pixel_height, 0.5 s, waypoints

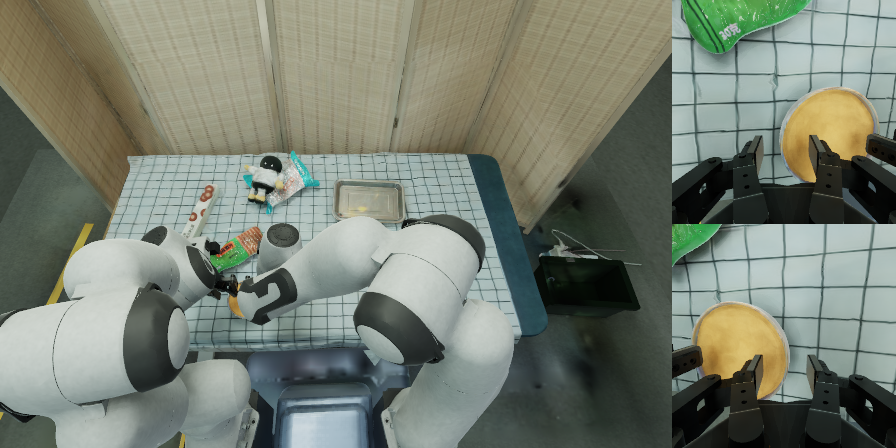R -180 1016 414, -23 97 -1, 97 23 3, 40. L -300 1015 414, 23 97 2, 97 -23 6, 42. Camera 1099, 1 84 54, 100 -1 0

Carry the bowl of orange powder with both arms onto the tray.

R268297059500499500500 L228298057499503501501
